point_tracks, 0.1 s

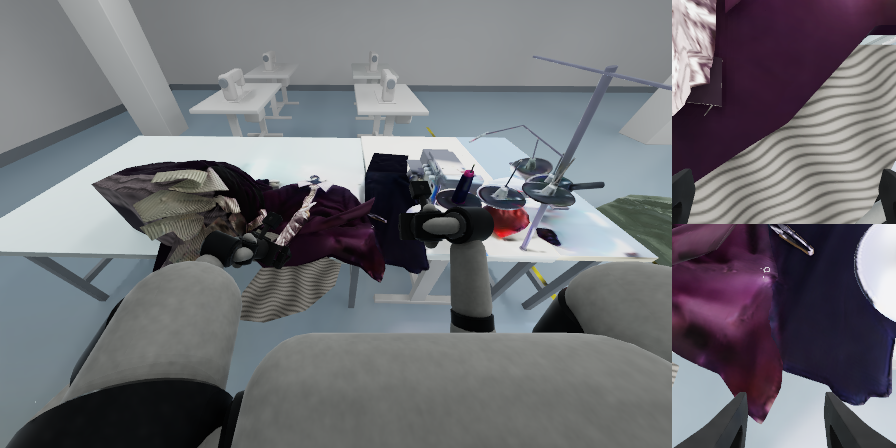R 201 6 605, -6 2 100, 100 -4 6, 37. L -187 87 690, 31 18 93, 87 34 -35, 89. Base. Camera 706, 0 -71 -70
0: (427.9, 225.9, 0.485)
1: (397.4, 226.7, 0.603)
2: (417.0, 225.9, 0.606)
10: (253.0, 248.1, 0.578)
11: (291.4, 257.6, 0.670)
12: (265.2, 244.4, 0.709)
base: (0.000, 0.000, 0.000)

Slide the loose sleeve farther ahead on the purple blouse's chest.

0: (427.8, 225.9, 0.485)
1: (397.4, 226.7, 0.603)
2: (416.8, 225.8, 0.606)
10: (253.0, 248.1, 0.578)
11: (291.5, 257.6, 0.670)
12: (265.3, 244.4, 0.709)
base: (0.010, 0.000, 0.000)
